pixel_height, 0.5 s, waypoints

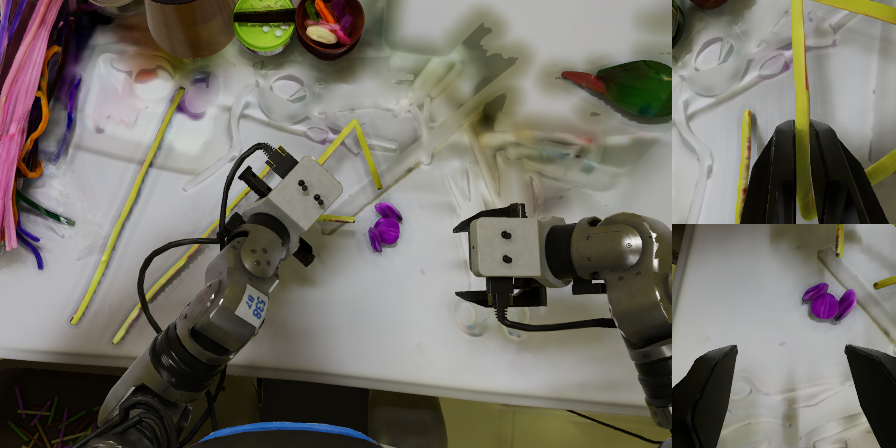R 158 682 48, -64 77 -2, -1 2 100, 59. L -7 752 137, 31 72 61, 74 22 -64, 7. Camera 795, 4 99 12, 100 -4 0

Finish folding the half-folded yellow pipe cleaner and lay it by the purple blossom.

R466261113501501500501 L302186040500501500493
